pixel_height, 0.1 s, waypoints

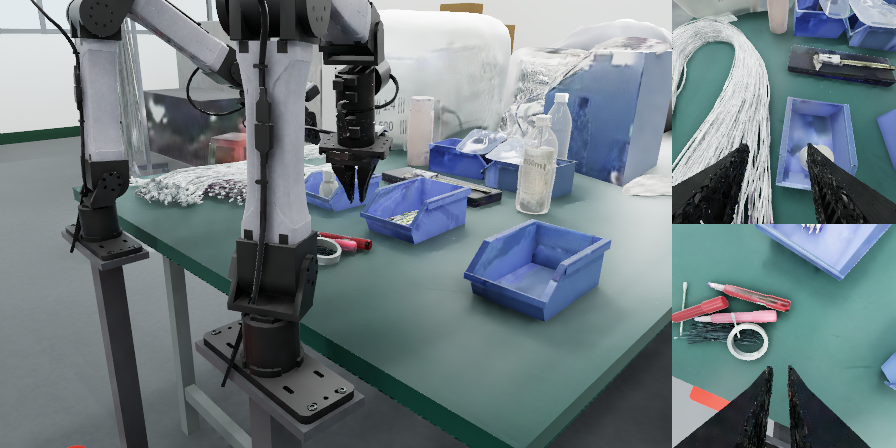R 34 238 821, 4 99 16, 95 2 -31, 17. L -64 214 1190, 54 62 57, 74 -2 -68, 57. Camera 357, 0 33 94, 100 0 0

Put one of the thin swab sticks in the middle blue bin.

R340196112493478500499 L307131159502501497501
